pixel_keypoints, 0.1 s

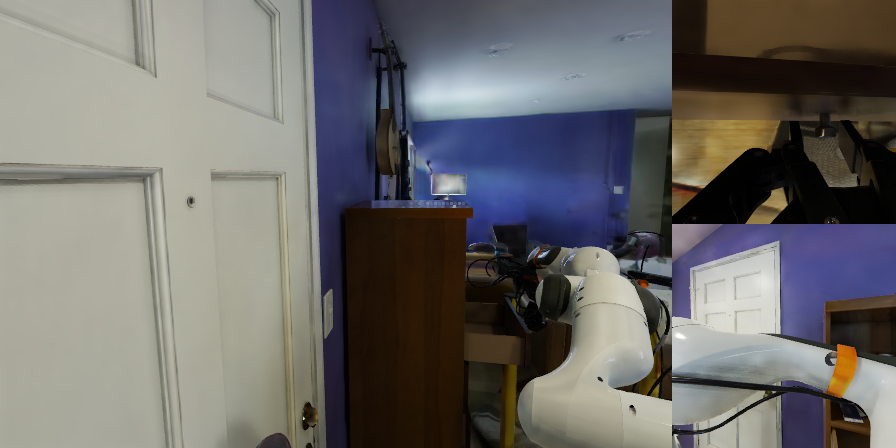R 668 378 1323, -40 83 39, 22 -32 92, 33. Camera 106, -3 -99 -13

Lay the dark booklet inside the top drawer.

R709597484690644481687629489
